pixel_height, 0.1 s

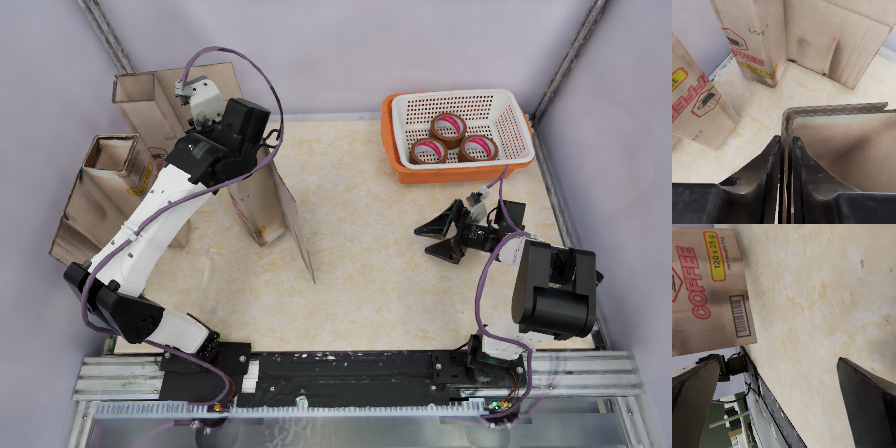R 193 883 450, -79 39 47, 40 91 -9, 87. L -264 625 537, -54 38 75, 82 1 57, 7. Camera 961, -2 87 49, 100 3 0

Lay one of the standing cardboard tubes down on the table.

R426239079500500500500 L213144338500500500493
